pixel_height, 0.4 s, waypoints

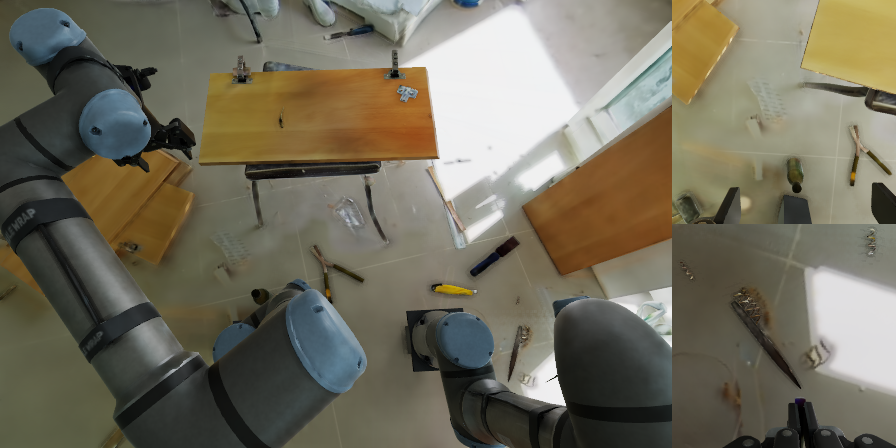R 614 1002 -79, 0 100 0, 51 0 -86, 7. L -361 613 354, 0 100 0, 95 0 31, 87. Camera 1250, -2 94 33, 100 2 0

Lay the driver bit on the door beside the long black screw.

R580303350501475500493 L170162637500500500501
